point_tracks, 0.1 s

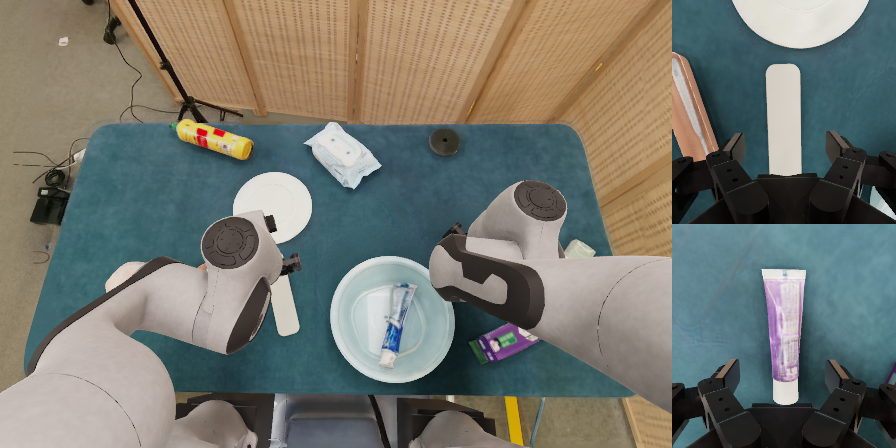R 284 84 802, 2 36 93, 65 70 -28, 75. L -138 107 765, -2 26 97, 96 -25 9, 71. Camera 871, -1 -37 -93
0: (484.3, 245.7, 0.690)
1: (448.6, 246.6, 0.815)
2: (480.9, 278.2, 0.788)
10: (260.5, 266.6, 0.649)
11: (291.8, 269.2, 0.769)
12: (249.3, 280.7, 0.760)

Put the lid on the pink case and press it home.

0: (484.5, 247.1, 0.690)
1: (448.6, 248.0, 0.815)
2: (481.0, 279.7, 0.788)
10: (260.5, 266.5, 0.649)
11: (291.8, 269.1, 0.769)
12: (249.3, 280.7, 0.760)
